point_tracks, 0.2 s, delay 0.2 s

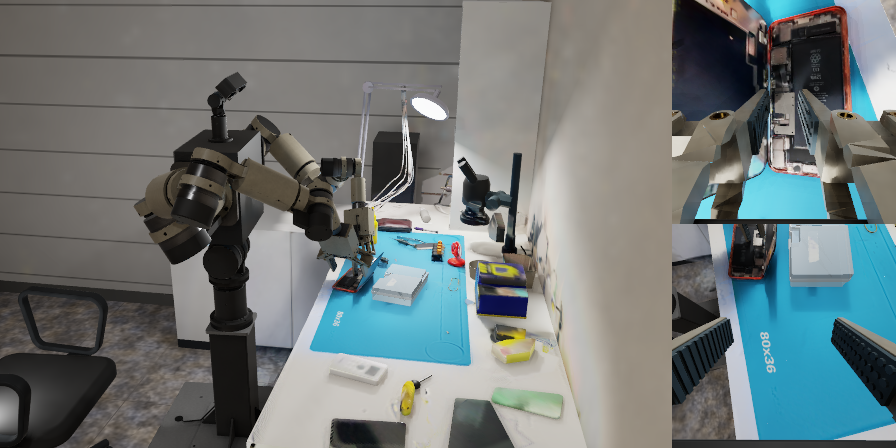R 36 118 1615, 23 59 77, 92 13 -37, 75. L 71 135 1874, 2 98 -20, -88 11 47, 24. Camera 800, 0 -94 -34
0: (339.5, 243.8, 1.522)
1: (332.7, 268.1, 1.633)
2: (368.1, 274.1, 1.598)
10: (359.2, 230.1, 1.898)
11: (353.7, 271.2, 1.885)
12: (367.2, 270.0, 1.864)

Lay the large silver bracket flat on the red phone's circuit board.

0: (339.4, 243.9, 1.523)
1: (332.7, 268.2, 1.633)
2: (368.1, 274.1, 1.598)
10: (359.4, 228.1, 1.899)
11: (353.8, 269.2, 1.885)
12: (367.4, 268.0, 1.865)
